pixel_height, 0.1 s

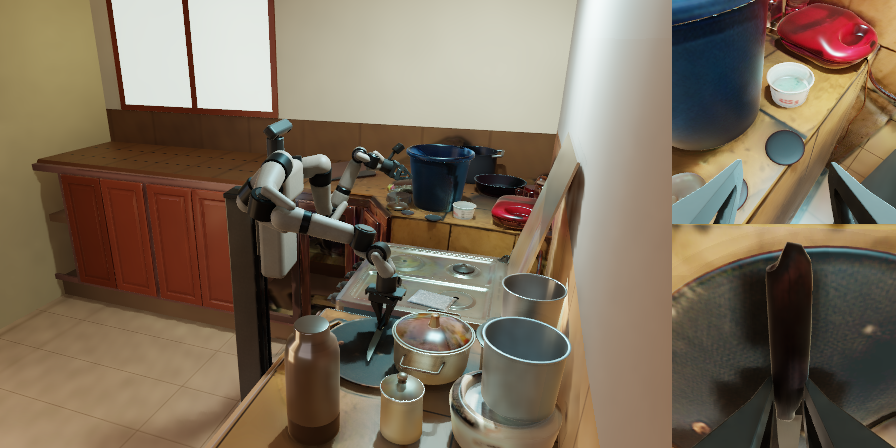R 131 731 1223, -6 99 -13, 94 1 -35, 17. L 304 544 2097, 88 41 23, 25 0 -97, 53. Base. Camera 807, 0 34 94, 100 0 0

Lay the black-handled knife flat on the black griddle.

R384323072500500500483 L407175263500500500501 B500500500
